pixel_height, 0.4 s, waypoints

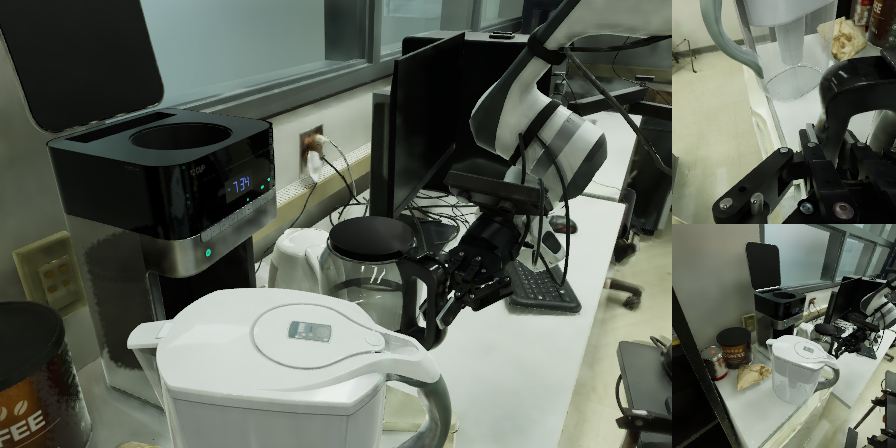R 129 392 540, -64 41 -65, -68 8 73, 19. Camera 654, 0 44 90, 100 0 0

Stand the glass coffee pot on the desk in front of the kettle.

R459370141502512502481
